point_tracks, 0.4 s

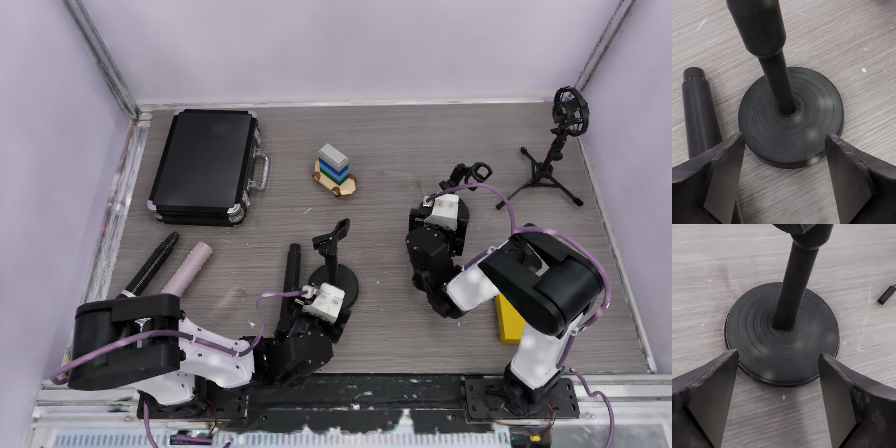R 222 -4 1033, 28 -71 65, 96 16 -24, 60. L -24 148 944, 33 -66 68, 92 39 -7, 61. Camera 964, -3 -49 -87
0: (431.2, 264.8, 0.955)
1: (420.7, 219.3, 1.043)
2: (458.4, 225.2, 1.024)
10: (300.5, 350.5, 0.863)
11: (342.9, 307.8, 0.942)
12: (305.1, 291.1, 0.947)

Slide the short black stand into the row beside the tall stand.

0: (431.4, 259.8, 0.954)
1: (423.2, 211.7, 1.034)
2: (460.3, 220.6, 1.019)
10: (307.8, 347.1, 0.855)
11: (348.5, 297.7, 0.922)
12: (308.9, 286.0, 0.935)
